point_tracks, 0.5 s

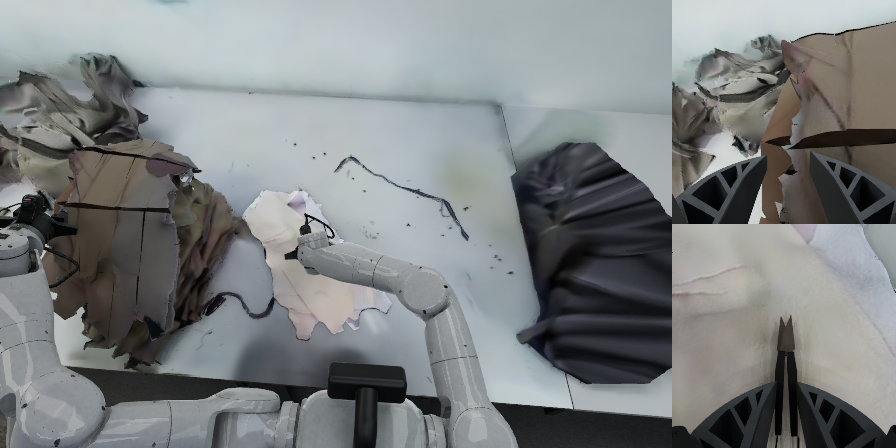R -91 94 1272, -15 6 99, 96 -21 16, 14. L -657 -30 922, -28 -39 88, 93 13 35, 39. Camera 1141, 1 -57 -82
0: (311.1, 254.1, 1.153)
1: (302.4, 254.6, 1.269)
2: (312.7, 252.3, 1.274)
10: (31.8, 232.3, 0.817)
11: (67.0, 212.8, 0.933)
12: (36.7, 209.2, 0.912)

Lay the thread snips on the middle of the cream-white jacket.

0: (311.2, 255.8, 1.160)
1: (303.6, 256.0, 1.276)
2: (311.7, 254.1, 1.281)
10: (31.7, 232.3, 0.817)
11: (67.0, 212.9, 0.933)
12: (36.5, 209.2, 0.912)
